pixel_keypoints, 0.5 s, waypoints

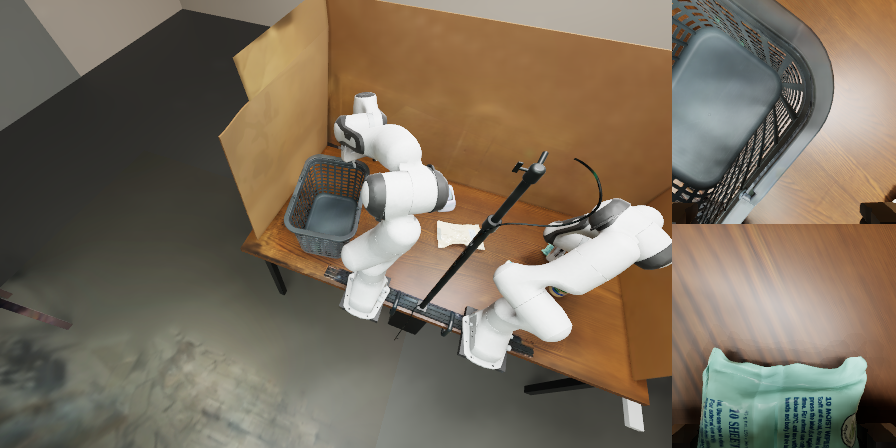R 1032 135 1433, 0 55 84, 74 -56 37, 70. L 122 -261 1265, 7 68 73, 92 -33 21, 77. Camera 1300, 0 -54 -84

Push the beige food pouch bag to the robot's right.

R732523500711553498721533502 L529369500540401501518413499
